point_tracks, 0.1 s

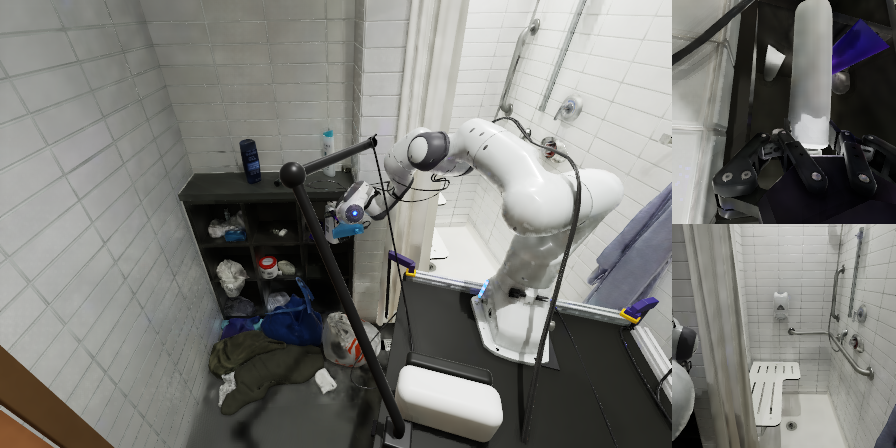R -3 -53 1438, -21 -4 98, -97 16 -20, 48. Camera 1121, 0 -81 -58
0: (341.0, 212.9, 1.321)
1: (342.2, 211.7, 1.445)
2: (328.4, 213.8, 1.431)

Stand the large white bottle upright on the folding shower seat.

0: (341.8, 212.1, 1.313)
1: (339.1, 211.6, 1.434)
2: (333.1, 212.5, 1.428)
